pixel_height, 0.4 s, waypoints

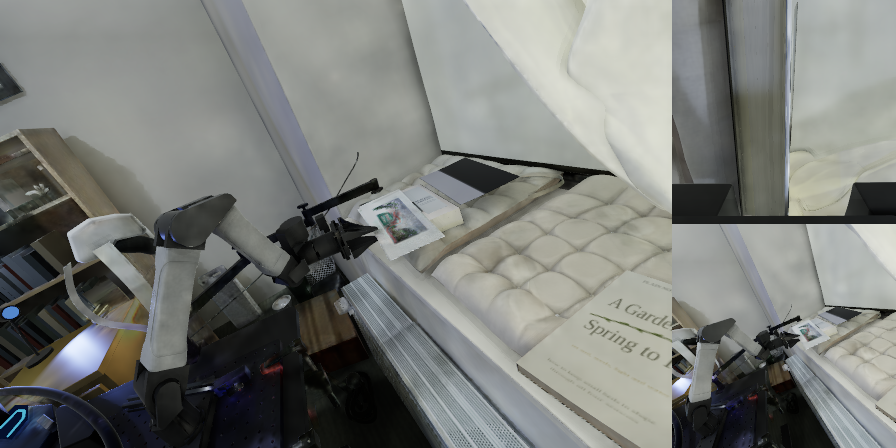R -49 346 606, 99 3 16, 3 -100 2, 23. Camera 457, -18 42 89, 92 39 0

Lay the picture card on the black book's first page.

R377234112500500501477
